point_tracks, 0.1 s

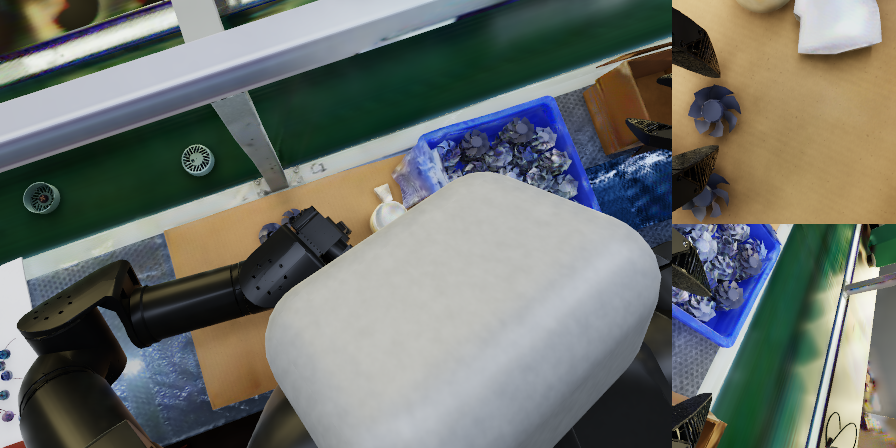R 511 -211 690, -62 -42 66, 65 -74 14, 92. L -25 57 839, -1 16 99, -72 68 -12, 68. Camera 847, 0 -15 -99
0: (726.2, 116.6, 0.610)
1: (618.8, 122.8, 0.682)
2: (655.4, 76.3, 0.698)
10: (322.7, 245.4, 0.721)
11: (308.4, 266.4, 0.834)
12: (339.3, 237.1, 0.844)

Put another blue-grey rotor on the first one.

10: (320.6, 243.2, 0.703)
11: (306.1, 264.6, 0.817)
12: (338.0, 235.0, 0.827)
